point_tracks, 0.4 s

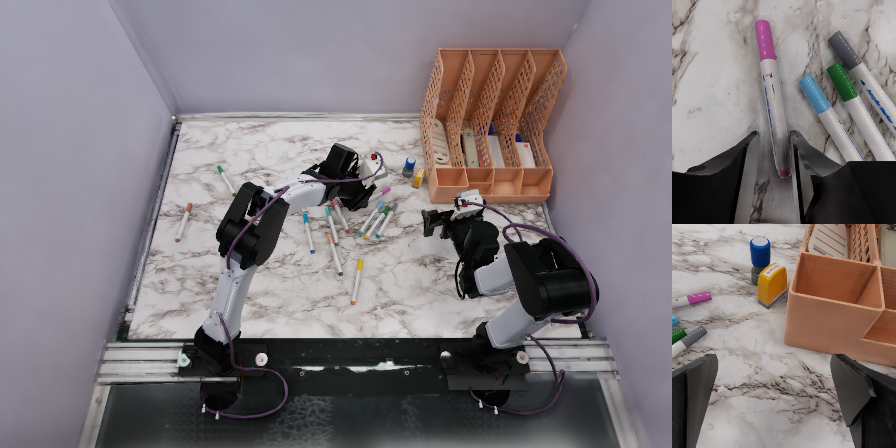R 281 -40 1017, -20 -79 58, 98 -21 5, 89. L 77 -71 1111, 68 5 73, 42 79 -45, 24. Camera 959, 0 -48 -88
0: (461.1, 246.3, 0.947)
1: (423.2, 213.1, 1.015)
2: (463.3, 204.4, 1.020)
10: (334.3, 194.7, 1.024)
11: (366.5, 205.2, 1.101)
12: (359.6, 193.6, 1.121)

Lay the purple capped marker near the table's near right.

10: (334.5, 197.3, 1.037)
11: (365.6, 206.3, 1.118)
12: (358.9, 195.8, 1.135)
